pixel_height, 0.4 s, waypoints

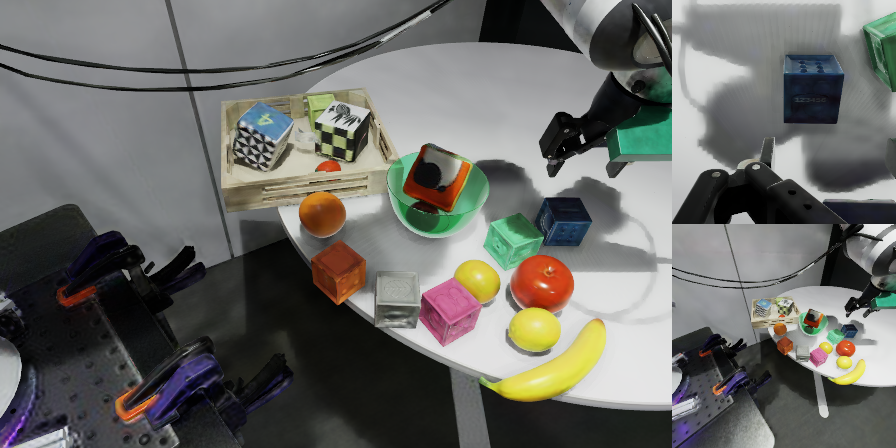R 339 397 503, 0 97 24, -100 -1 3, 76. Camera 519, -1 70 71, 100 1 0

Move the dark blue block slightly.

R564217037501499500501
